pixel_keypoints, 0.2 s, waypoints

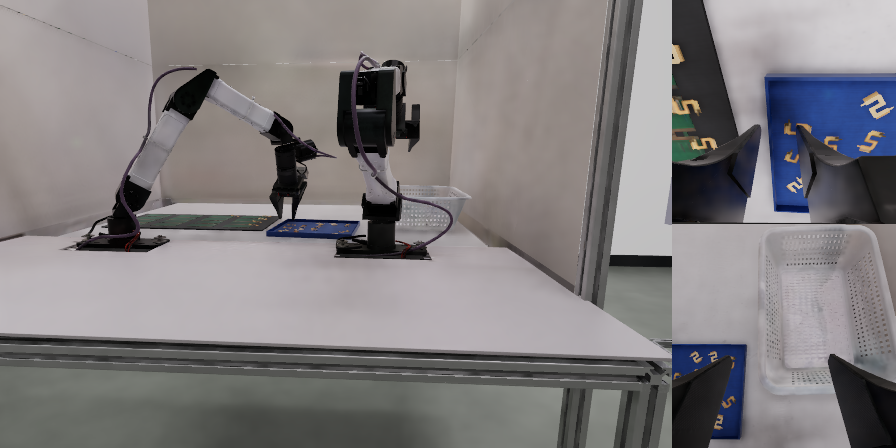R 149 -214 1093, 14 26 96, 99 3 -15, 94. L -145 -30 1195, 2 82 57, 98 8 -16, 37. Camera 226, 0 -98 -18

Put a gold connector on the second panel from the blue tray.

R554351500534383499573383501 L452430490465484490450484490
